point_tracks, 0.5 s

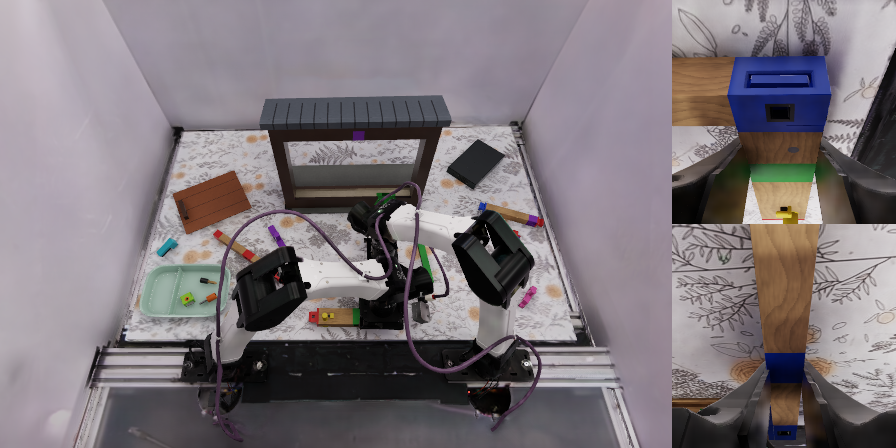R 114 145 990, 2 51 86, 100 0 -2, 20. L 71 230 948, 1 51 86, -1 86 -51, 40. Camera 949, -2 -51 -86
0: (384.1, 260.2, 0.887)
1: (372.4, 280.3, 0.991)
2: (388.0, 280.3, 0.990)
10: (367.6, 300.6, 0.845)
11: (365.2, 329.5, 0.933)
12: (364.6, 305.6, 0.964)

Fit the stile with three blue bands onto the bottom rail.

0: (384.8, 259.9, 0.887)
1: (367.6, 279.6, 0.992)
2: (393.8, 279.8, 0.990)
10: (367.9, 300.6, 0.846)
11: (365.5, 321.2, 0.944)
12: (365.3, 313.2, 0.954)
